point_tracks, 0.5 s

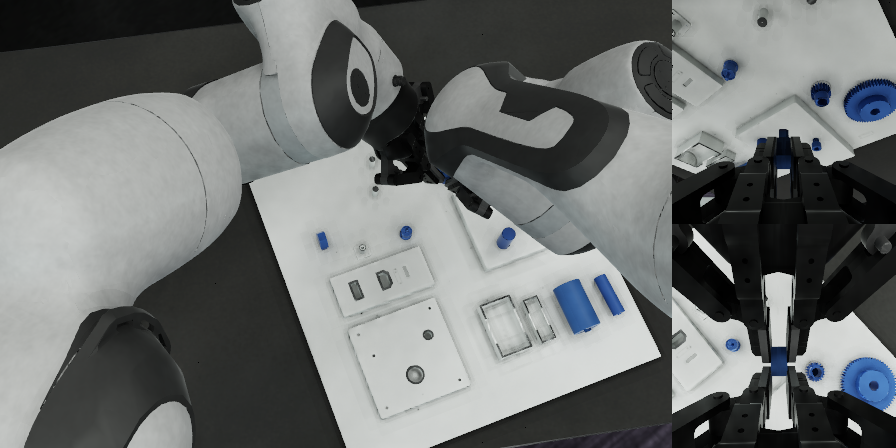R 143 -54 969, -35 18 92, 33 -89 30, 11. L 109 -67 969, 52 44 73, 33 -89 31, 11. Camera 1007, 0 -32 -95
0: (520.5, 148.9, 0.859)
1: (458.5, 188.5, 0.964)
2: (466.3, 164.5, 0.974)
10: (381.6, 107.9, 0.880)
11: (436.2, 153.1, 0.973)
12: (428.1, 177.2, 0.964)

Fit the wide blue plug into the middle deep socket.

0: (521.8, 149.9, 0.859)
1: (456.7, 197.0, 0.962)
2: (469.8, 156.8, 0.977)
10: (380.7, 107.7, 0.881)
11: (433.9, 157.0, 0.972)
12: (428.6, 172.8, 0.966)
